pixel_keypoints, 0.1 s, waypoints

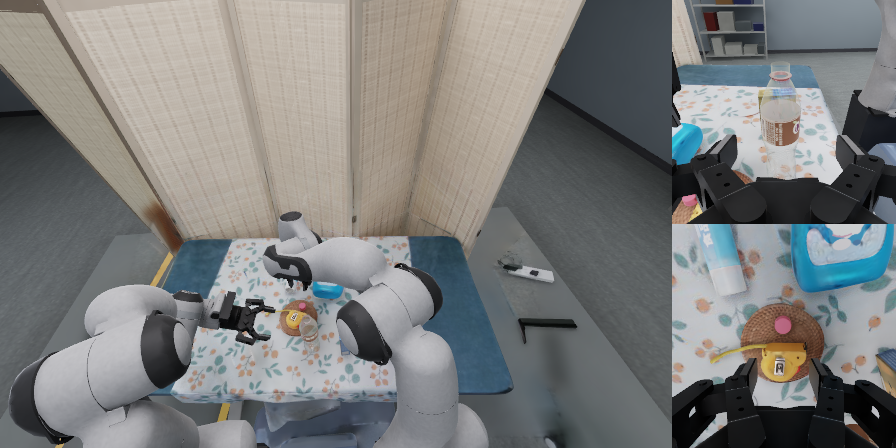R -144 233 1093, -1 79 62, 95 19 -23, 46. L -215 329 948, 95 24 21, -2 71 -71, 85. Camera 1110, -3 -71 -71

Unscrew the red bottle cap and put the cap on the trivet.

done
